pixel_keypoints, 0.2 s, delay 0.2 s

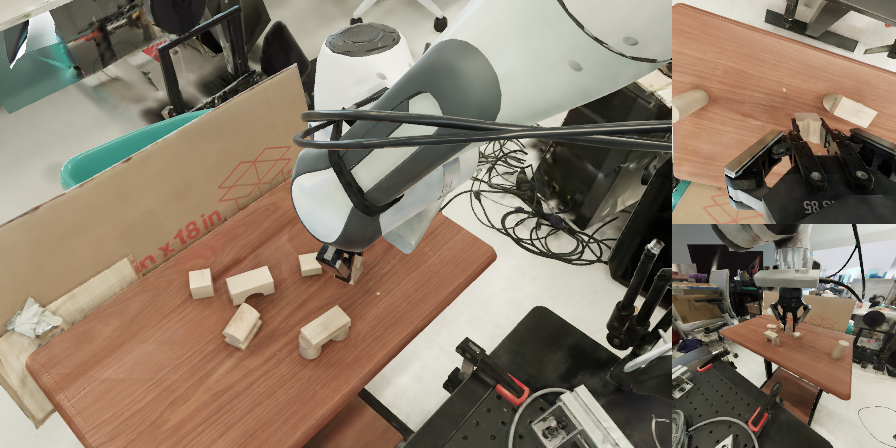R 18 53 826, -2 65 76, -47 66 -58, 29. Camera 736, 0 -66 -75

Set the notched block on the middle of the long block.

R500506441506593436494607458
